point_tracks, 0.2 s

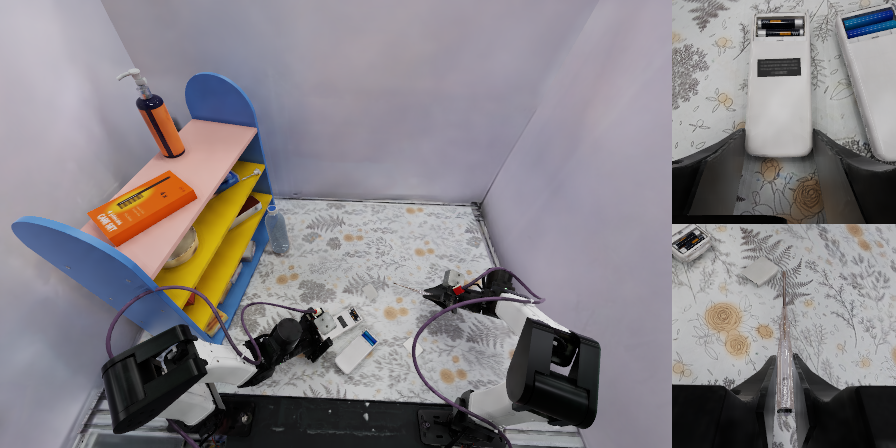R 265 201 835, -85 -14 50, 37 -84 39, 12. L -32 312 827, 72 -10 69, 53 71 -46, 54. Camera 859, 1 -64 -77
0: (472.2, 304.8, 0.775)
1: (425.8, 298.4, 0.829)
2: (428.5, 288.1, 0.842)
10: (290.6, 349.0, 0.745)
11: (331.8, 344.0, 0.810)
12: (318.6, 321.4, 0.844)

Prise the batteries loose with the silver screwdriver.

0: (466.6, 307.0, 0.737)
1: (421.2, 298.4, 0.812)
2: (423.7, 292.4, 0.821)
10: (291.3, 352.0, 0.738)
11: (329.9, 341.7, 0.814)
12: (319.2, 322.8, 0.834)
